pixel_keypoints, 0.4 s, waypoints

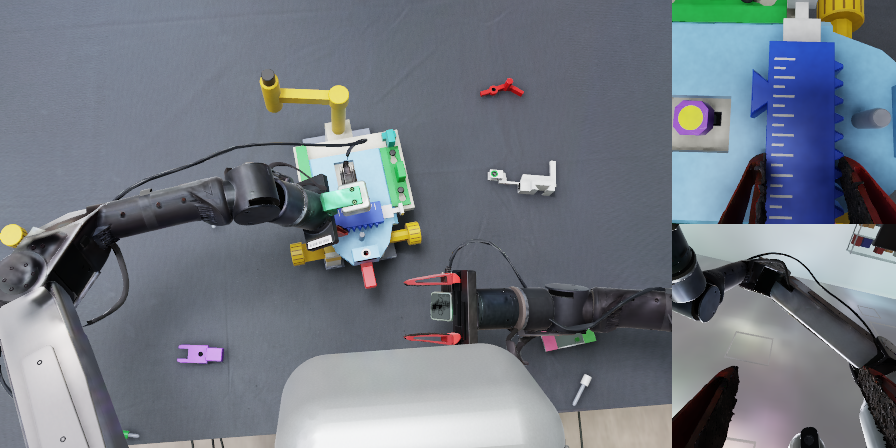R 109 116 794, -98 -1 -22, 0 100 -7, 63. L 5 -6 953, 49 13 86, 18 95 -25, 40. Camera 1035, 0 -26 -97

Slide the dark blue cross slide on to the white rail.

R661625500580580500581677500 L466477500508518500503471499
